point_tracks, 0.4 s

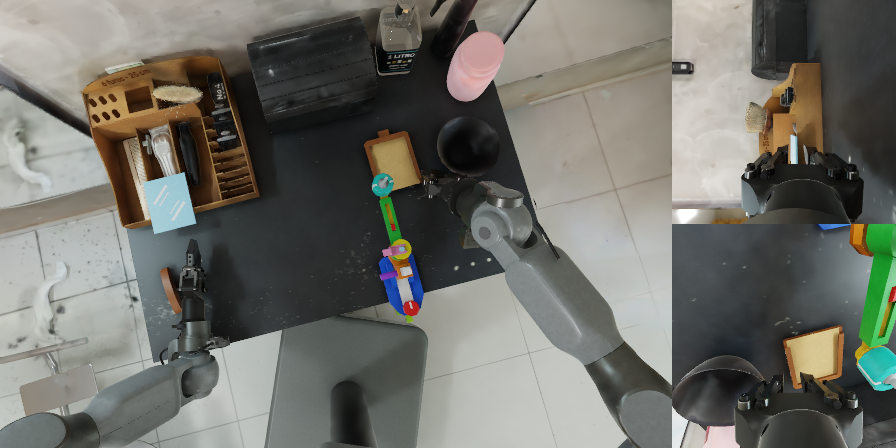R 209 -116 1083, -22 -39 89, -98 10 -20, 26. L -325 46 1089, -5 -98 19, 1 19 98, 25. Camera 1150, 1 -12 -99
0: (451.5, 189.9, 0.975)
1: (437.8, 171.8, 1.087)
2: (418.9, 173.4, 1.078)
10: (193.3, 297.5, 1.066)
11: (196.4, 245.7, 1.111)
12: (190.5, 242.8, 1.067)

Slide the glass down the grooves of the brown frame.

0: (439.6, 190.4, 1.005)
1: (430.5, 167.0, 1.110)
2: (411.7, 172.3, 1.108)
10: (193.0, 297.5, 1.067)
11: (196.2, 245.9, 1.112)
12: (190.3, 242.9, 1.068)
